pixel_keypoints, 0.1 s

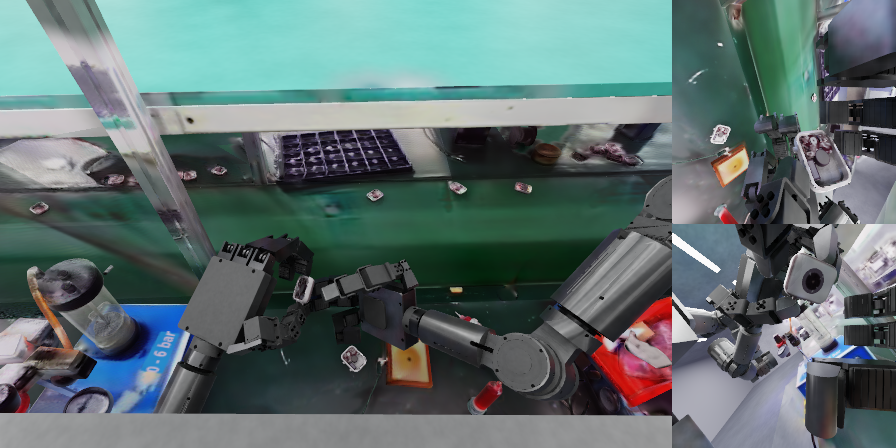R -27 125 517, -90 -8 -43, 42 -44 -80, 73, tips -59 -51 146, -80 -134 144, -56 -154 142, -6 -90 64. L -62 105 510, 58 36 73, -7 -87 49, 32, tips -56 87 124, -65 137 125, -32 136 121, -11 105 32. Base. Camera 755, 0 -66 -75

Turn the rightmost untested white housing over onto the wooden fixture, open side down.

R543611499471623503494601495t500500500i501501500r500500500 L401570500461577498461620502t500500500i500499500m500499500r500500500 B500500500
